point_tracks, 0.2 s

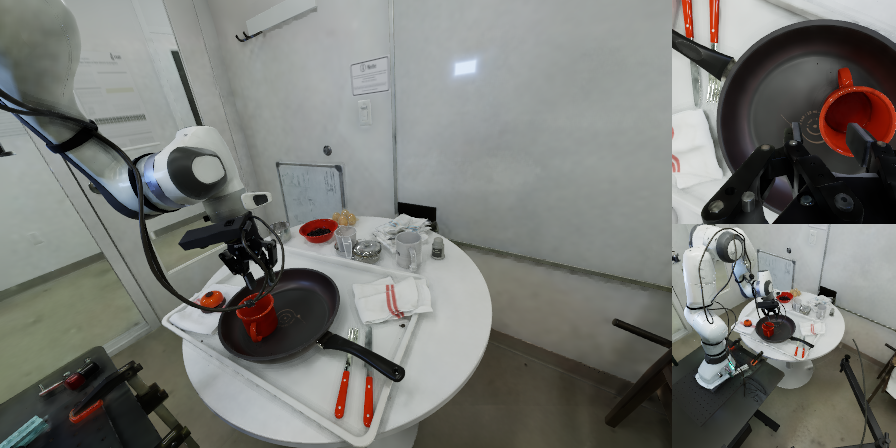R -172 134 582, 28 91 29, -95 21 25, 47. Camera 517, -14 -89 -44
0: (241.3, 235.2, 0.546)
1: (274.3, 279.5, 0.573)
2: (249.3, 284.0, 0.590)

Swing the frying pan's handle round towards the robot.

0: (265.2, 242.7, 0.508)
1: (299.5, 286.9, 0.548)
2: (269.0, 297.4, 0.541)
